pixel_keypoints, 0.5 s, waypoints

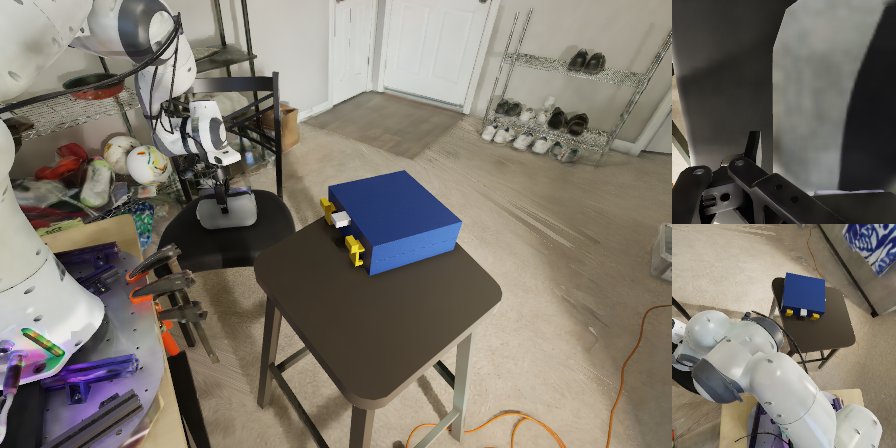R -370 -56 1129, 4 87 50, -19 -48 86, 87. Camera 441, 3 -77 -64

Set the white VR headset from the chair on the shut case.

R384426502390485509393466500
